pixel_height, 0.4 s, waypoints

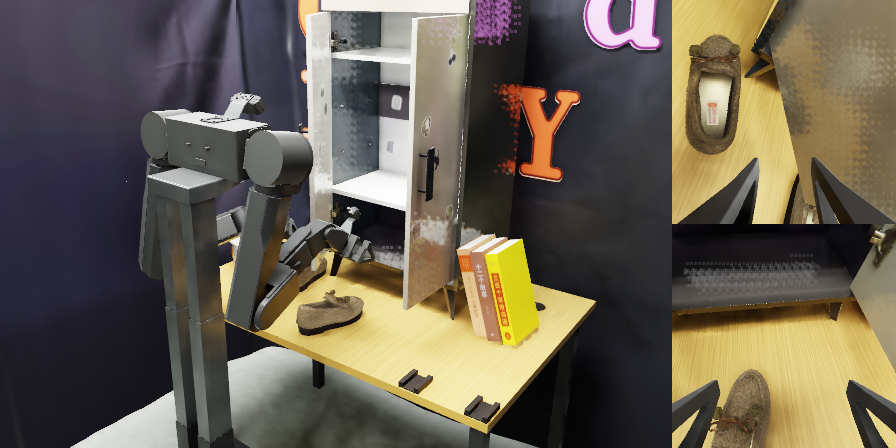R 66 714 1714, 61 59 54, 67 -2 -74, 99. L -130 745 1899, 66 59 46, 75 -55 -37, 40. Camera 952, 0 34 94, 100 0 0

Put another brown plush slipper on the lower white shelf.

R338264209493503510499 L288244183510500521536
